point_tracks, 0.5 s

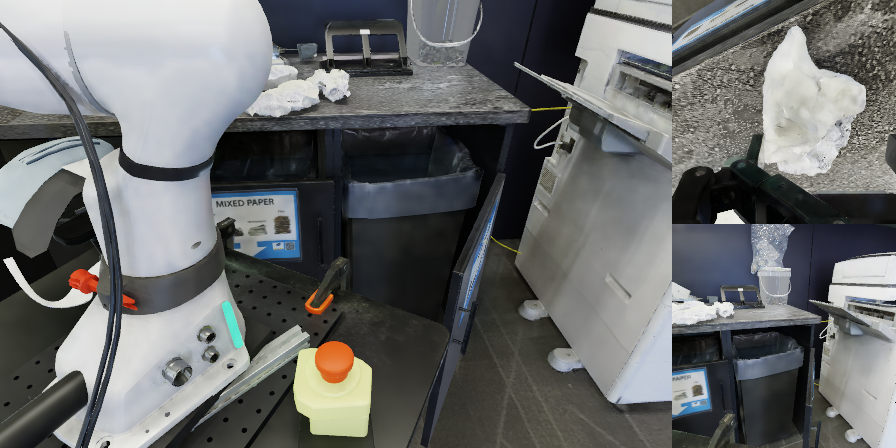R -370 -346 961, 12 62 78, -93 -20 30, 88. Camera 339, 0 -83 -56
0: (147.4, 17.6, 0.868)
1: (191.8, 72.8, 0.945)
2: (152.8, 68.3, 0.977)

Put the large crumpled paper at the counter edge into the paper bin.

0: (152.5, 27.4, 0.886)
1: (195.6, 80.7, 0.963)
2: (157.0, 76.2, 0.995)
